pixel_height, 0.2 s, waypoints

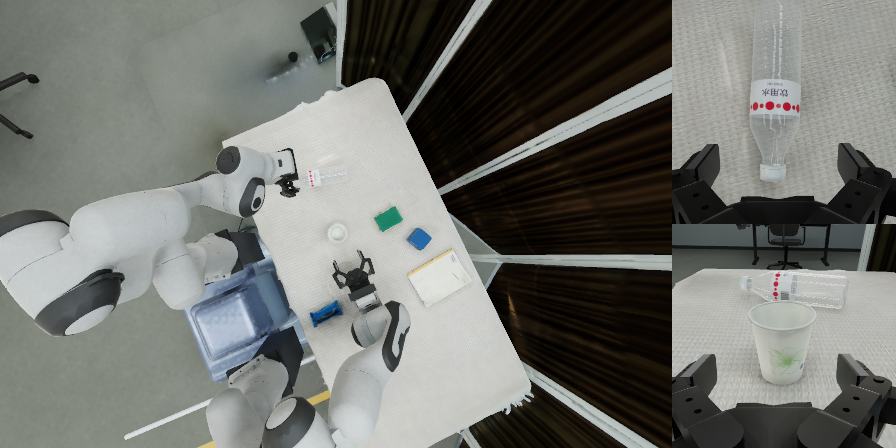R 35 1068 -68, -39 28 88, 91 -1 41, 85. L -145 996 208, 35 94 7, 20 0 -98, 85. Camera 1147, 0 100 5, 100 0 0

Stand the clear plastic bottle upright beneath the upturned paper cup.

R347256079501502502500 L295177145500500501500
